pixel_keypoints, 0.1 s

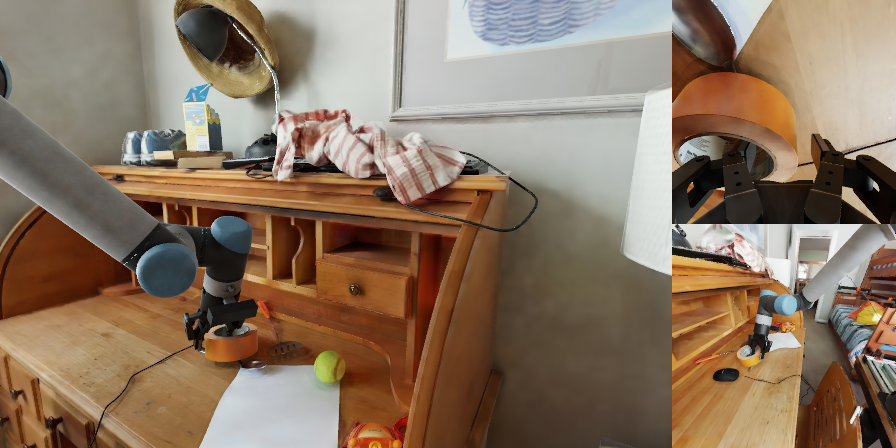R -276 259 795, -29 85 44, -79 5 -62, 50. Camera 453, 0 -98 -19

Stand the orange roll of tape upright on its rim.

R385614503392668503361680503
